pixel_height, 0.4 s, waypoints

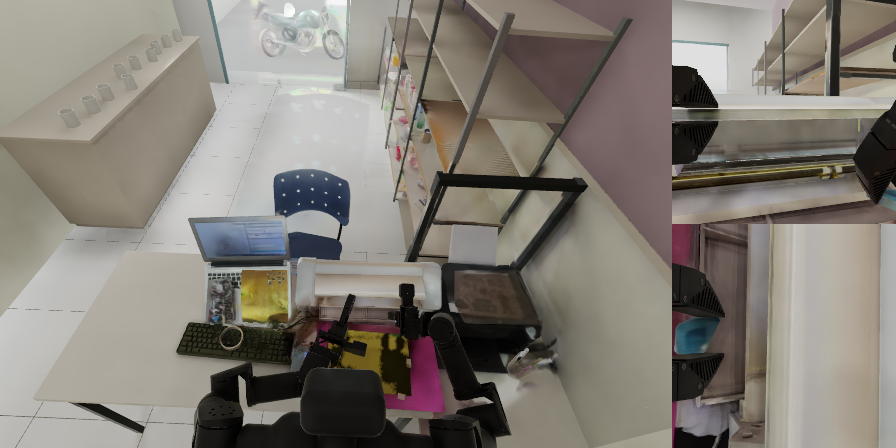R 281 1144 585, 0 85 53, 100 0 -1, 35. L 91 1069 612, 34 2 94, 0 100 -2, 12. Camera 1293, 2 73 69, 100 -3 0

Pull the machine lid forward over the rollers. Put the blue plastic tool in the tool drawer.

R398314146500500500477 L351299224501500500514
